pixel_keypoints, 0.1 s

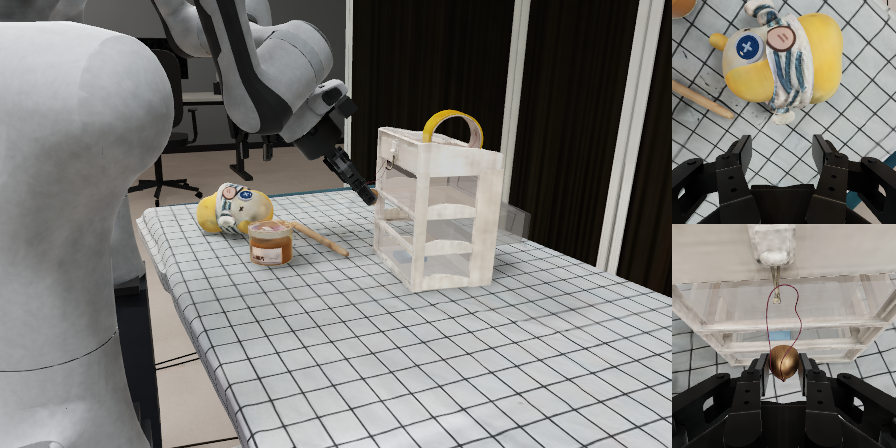R 49 -56 953, 62 68 38, 21 32 -92, 26. L -180 -160 1224, -1 96 29, -88 -14 45, 53. Camera 372, 1 -96 -29

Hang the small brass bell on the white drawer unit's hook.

R488383510528455499531460524 L418313500409392499433396501
